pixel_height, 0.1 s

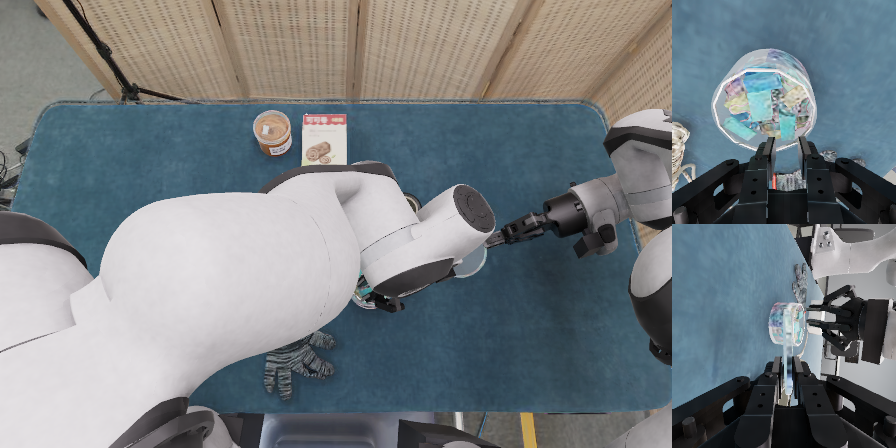R 302 744 245, -90 36 -24, -35 -93 -9, 10. L 62 772 158, -34 93 -12, 31 -1 -95, 21. Camera 858, 0 94 35, 100 0 0

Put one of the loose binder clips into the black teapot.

R493240114500500500490 L370288079501500498501
